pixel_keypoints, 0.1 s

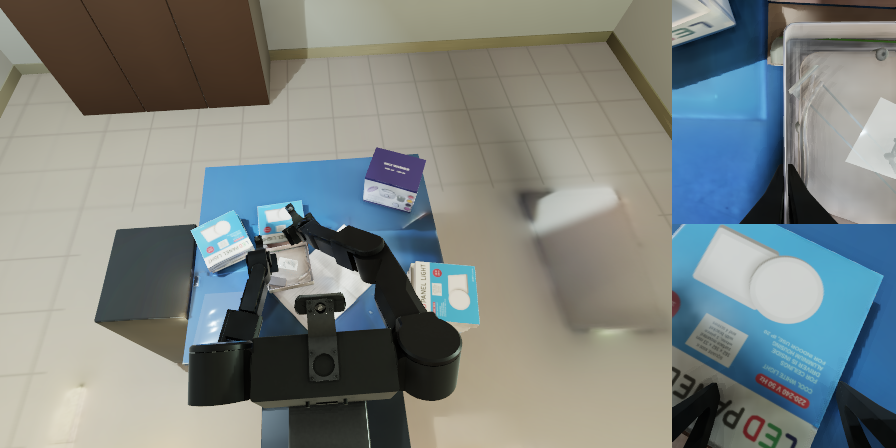R -150 14 1471, -36 -6 93, 79 -55 27, 79. L -253 170 1403, -2 35 94, 98 -19 9, 2. Camera 1330, -1 -50 -87

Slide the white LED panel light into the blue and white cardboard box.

R471514504450524503473500505 L425556497433567498430568498
